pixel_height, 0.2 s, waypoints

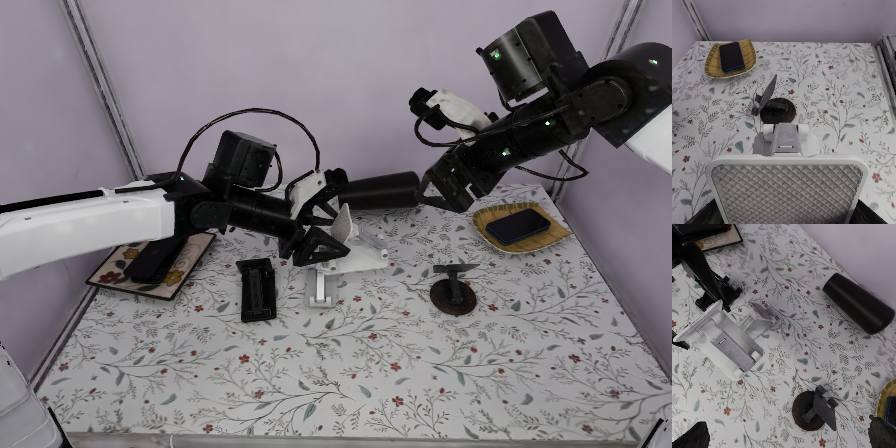R 143 311 468, -45 72 52, 63 -16 76, 94. L -4 422 470, 86 48 15, 13 8 -99, 65. Camera 668, -1 65 76, 100 1 0

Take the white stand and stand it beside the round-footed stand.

R418188346500477500501 L344224265506529495459
